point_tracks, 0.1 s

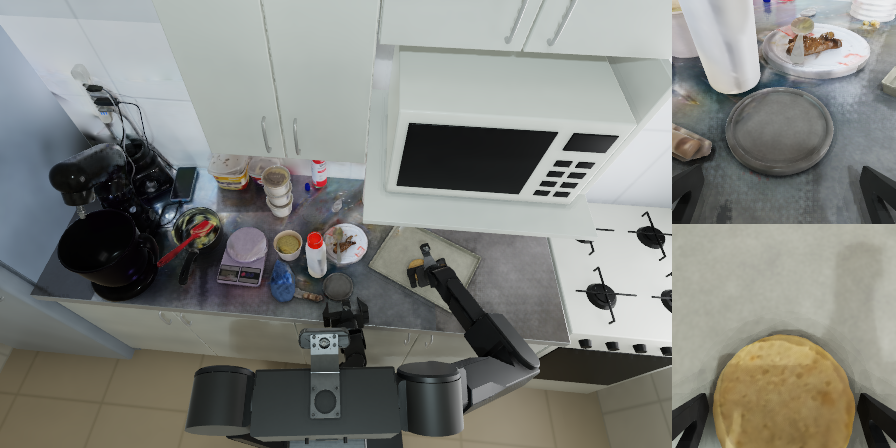R 302 165 1386, -19 -2 98, 95 -27 17, 94. L 23 264 1300, -16 -57 81, 99 -15 9, 99. Camera 1274, 0 -54 -84
0: (436.0, 275.5, 1.268)
1: (406.6, 275.3, 1.376)
2: (435.7, 265.9, 1.396)
10: (349.5, 331.6, 1.203)
11: (360.3, 300.3, 1.305)
12: (325.1, 306.2, 1.295)

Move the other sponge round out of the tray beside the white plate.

0: (436.0, 275.6, 1.268)
1: (406.5, 275.3, 1.376)
2: (435.7, 265.8, 1.396)
10: (349.2, 331.6, 1.205)
11: (360.7, 300.4, 1.307)
12: (325.2, 305.7, 1.297)
